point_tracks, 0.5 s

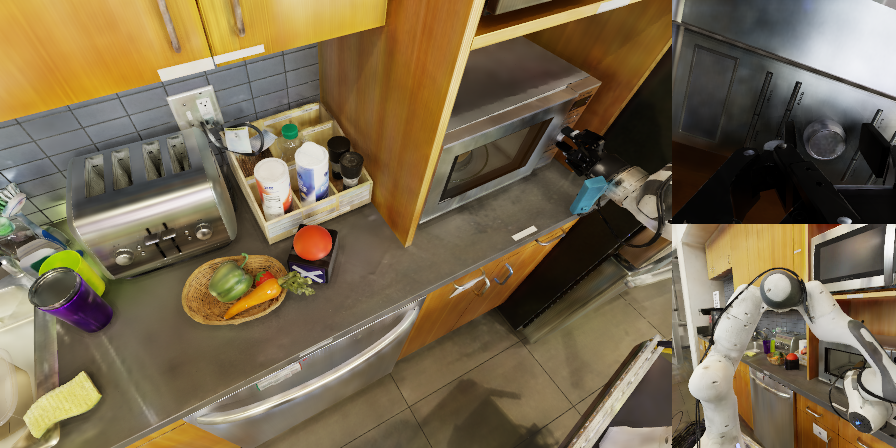R 599 -227 950, -45 -72 52, -27 -45 -85, 50. Camera 769, 0 -59 -81
0: (602.2, 166.7, 0.887)
1: (560.5, 146.0, 0.980)
2: (567.7, 128.5, 0.920)

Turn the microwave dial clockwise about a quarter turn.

0: (603.3, 166.3, 0.889)
1: (563.9, 139.7, 0.960)
2: (565.9, 134.7, 0.943)
